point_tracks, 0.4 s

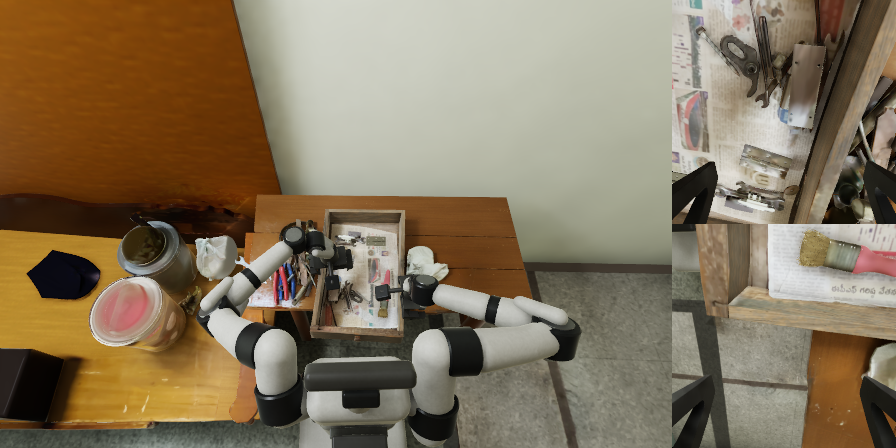R 225 249 1151, 2 57 82, -1 -82 57, 89. L -9 151 1225, 12 54 83, -99 16 4, 89. Camera 1278, -3 -53 -85
0: (414.3, 287.6, 1.053)
1: (410.8, 321.2, 1.120)
2: (406.4, 288.2, 1.183)
10: (328.3, 252.4, 1.125)
11: (317.1, 272.1, 1.227)
12: (349.6, 267.1, 1.222)

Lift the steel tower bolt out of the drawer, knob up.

10: (335.0, 258.7, 1.131)
11: (318.3, 275.7, 1.230)
12: (351.0, 274.7, 1.234)
